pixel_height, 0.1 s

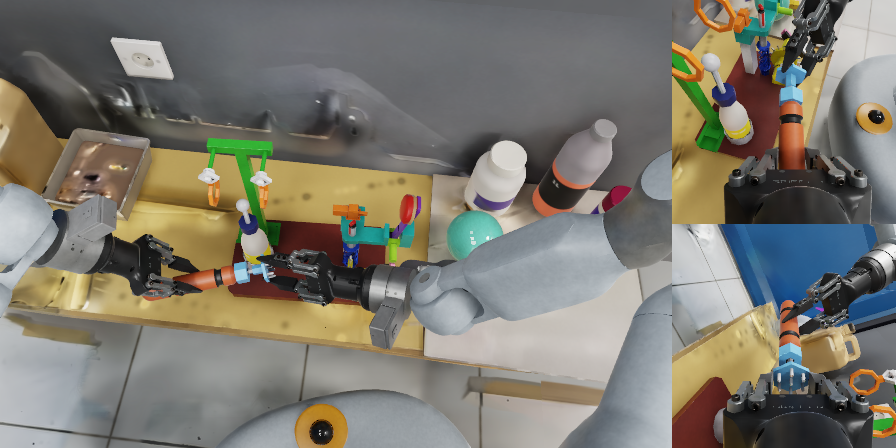R -114 800 333, -92 27 28, -15 -91 39, 41. L -228 806 314, 56 82 7, 18 -4 -98, 32. Camera 991, 0 89 46, 100 0 0

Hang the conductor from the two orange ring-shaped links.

R263270191500500500459 L196281185500500500468
